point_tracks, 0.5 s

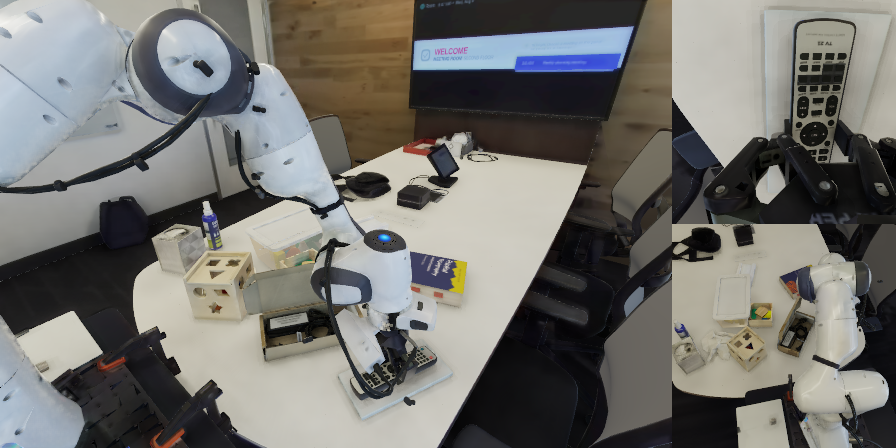R 126 321 718, 13 86 49, -44 -39 81, 49. Camera 648, -3 -89 -45
0: (390.7, 331.6, 0.660)
1: (402.9, 382.4, 0.690)
2: (384.6, 358.8, 0.746)

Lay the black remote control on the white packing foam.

0: (391.5, 330.0, 0.666)
1: (398.1, 373.0, 0.713)
2: (390.7, 363.2, 0.736)
